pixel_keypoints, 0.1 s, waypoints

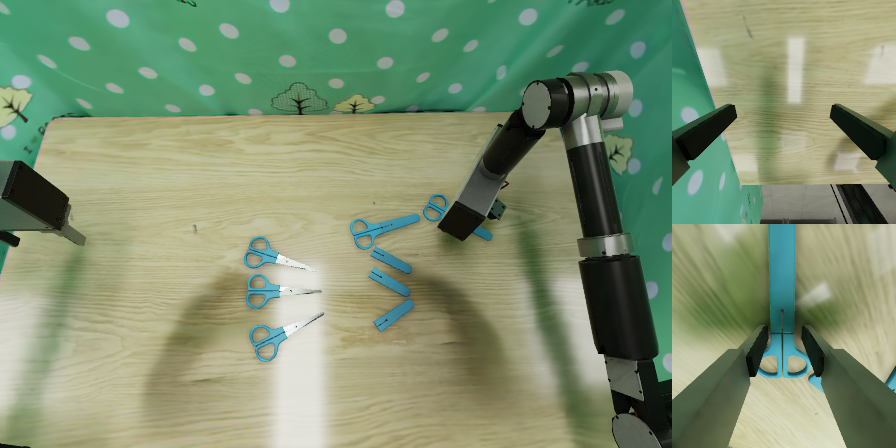R 207 -14 673, -3 38 92, -53 78 -34, 30. L -399 20 526, -3 40 92, 100 -1 4, 82. Camera 621, 3 -39 -92

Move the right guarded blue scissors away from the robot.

R643439499622474497614501502
